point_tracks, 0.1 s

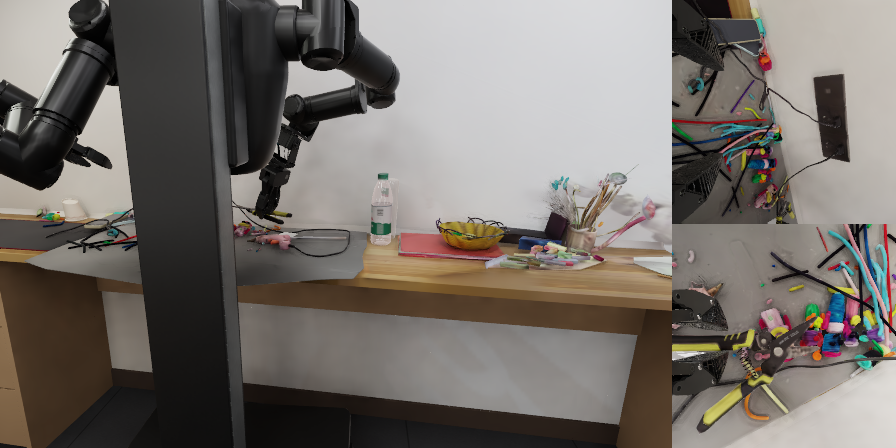R -227 -29 1347, -30 87 40, 48 -22 85, 23. L -678 -162 1238, 37 37 85, 89 12 -44, 92. Camera 383, 0 -97 -25
0: (273.6, 180.6, 1.299)
1: (260.1, 216.4, 1.329)
2: (268.6, 213.6, 1.365)
10: (65.0, 146.6, 1.136)
11: (115.5, 169.5, 1.213)
12: (90.6, 167.1, 1.262)

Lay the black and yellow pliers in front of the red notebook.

0: (274.5, 180.5, 1.299)
1: (263.2, 215.5, 1.338)
2: (267.2, 214.2, 1.356)
